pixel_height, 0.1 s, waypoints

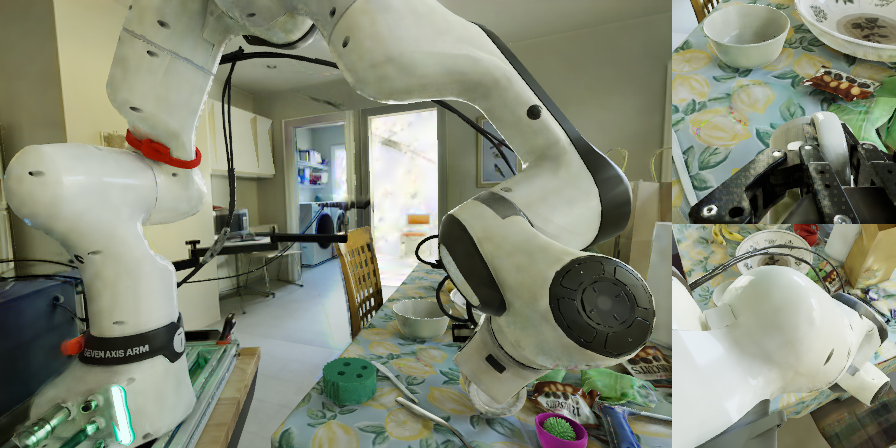R 242 243 520, 18 49 85, 98 -1 -20, 17. Camera 355, 0 8 100, 100 4 0

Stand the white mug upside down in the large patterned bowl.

R476301172500500501483
